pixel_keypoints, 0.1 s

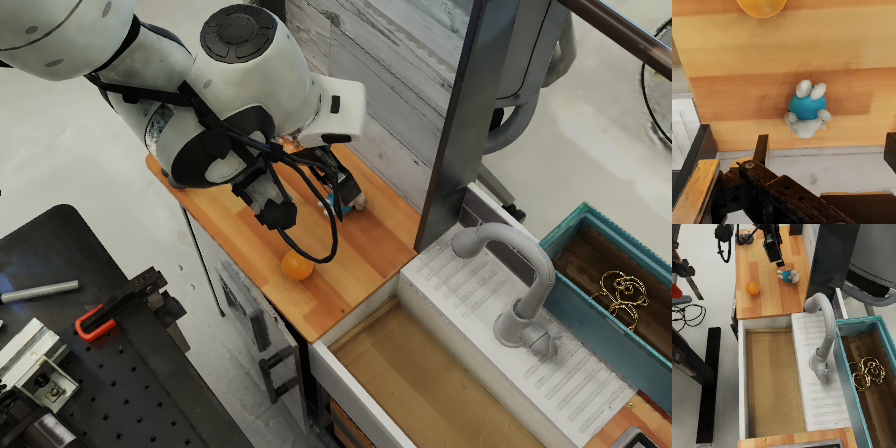R -13 -65 972, 22 32 92, -63 -67 39, 85. Camera 1033, 0 -49 -87

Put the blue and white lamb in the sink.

R476390532520479532475408527
